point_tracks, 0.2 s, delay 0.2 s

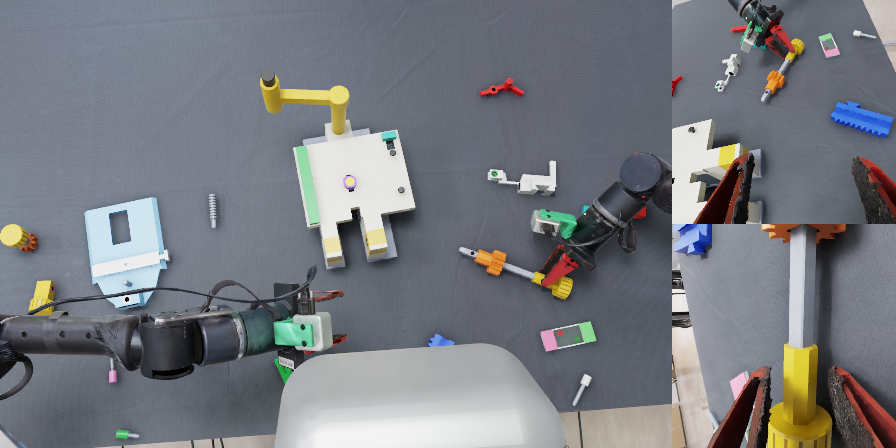R 371 89 1018, -51 71 48, 24 -43 87, 29. L 0 126 801, 84 -6 53, 7 100 1, 55. Camera 1035, 0 -26 -97
0: (600.5, 226.4, 0.960)
1: (551.3, 282.8, 0.997)
2: (549.0, 268.6, 1.039)
10: (255.0, 330.3, 0.737)
11: (337.5, 343.7, 0.802)
12: (333.8, 288.7, 0.801)

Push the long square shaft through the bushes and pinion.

0: (596.7, 229.2, 0.964)
1: (548.1, 285.2, 1.002)
2: (545.8, 270.9, 1.044)
10: (255.1, 330.4, 0.737)
11: (337.6, 343.8, 0.802)
12: (333.9, 288.6, 0.801)
